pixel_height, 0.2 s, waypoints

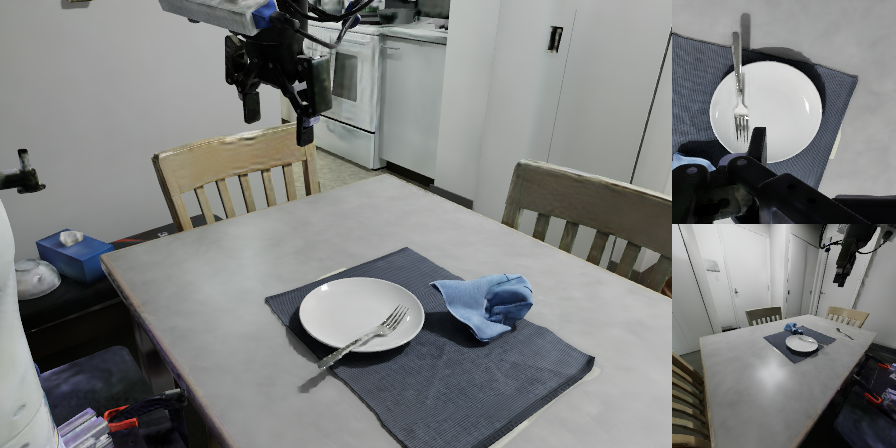R -70 190 622, -2 99 12, -74 -10 66, 88. Camera 528, 0 45 89, 100 0 0

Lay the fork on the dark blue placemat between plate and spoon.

R309205254494498500500
